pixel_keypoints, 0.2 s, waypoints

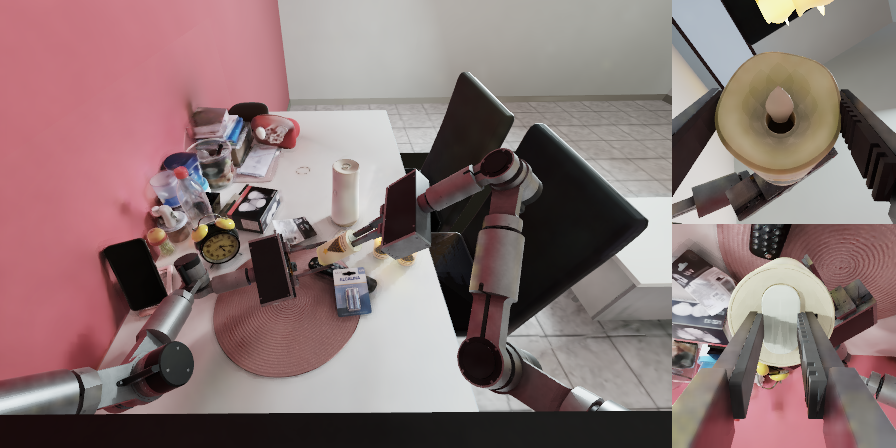R 47 31 640, -64 38 67, -17 77 -61, 17. L -26 76 714, 96 -26 6, -27 -92 27, 52. Base. Camera 674, -1 -71 -71

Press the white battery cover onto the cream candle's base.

R565488498522512494521529501 L442566497489537488491555504 B500500500
